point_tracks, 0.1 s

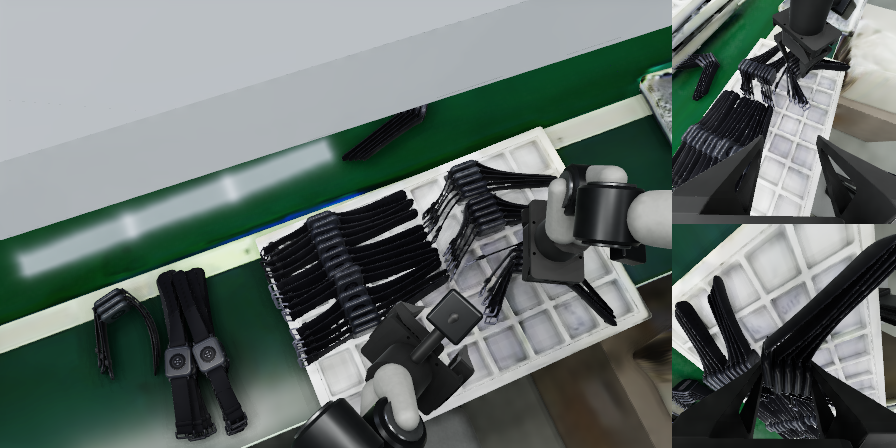R 273 45 835, -2 29 96, -8 95 -29, 50. L 124 131 727, 51 -26 82, 71 66 -23, 64. Camera 891, 0 -33 -94
0: (566.5, 233.3, 0.720)
1: (533.1, 232.4, 0.845)
2: (533.7, 281.8, 0.825)
10: (395.9, 379.9, 0.629)
11: (465.5, 357.6, 0.717)
12: (412.9, 308.6, 0.737)

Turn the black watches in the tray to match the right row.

0: (559.8, 223.9, 0.722)
1: (524.1, 224.3, 0.847)
2: (532.1, 269.8, 0.830)
10: (396.2, 380.8, 0.630)
11: (465.4, 359.1, 0.718)
12: (412.6, 309.6, 0.738)
